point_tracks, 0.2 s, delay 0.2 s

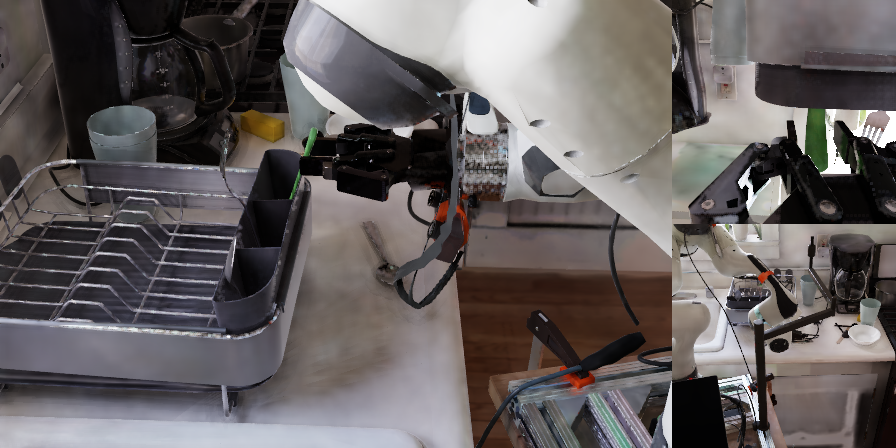R -28 -77 1014, -100 -3 9, -9 58 -81, 39. Camera 669, 0 -84 -55
0: (417.7, 158.9, 1.003)
1: (314.5, 143.1, 1.038)
2: (308.5, 170.0, 0.990)

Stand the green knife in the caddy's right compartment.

0: (469.0, 114.4, 0.967)
1: (360.7, 92.2, 1.018)
2: (355.5, 136.4, 0.935)
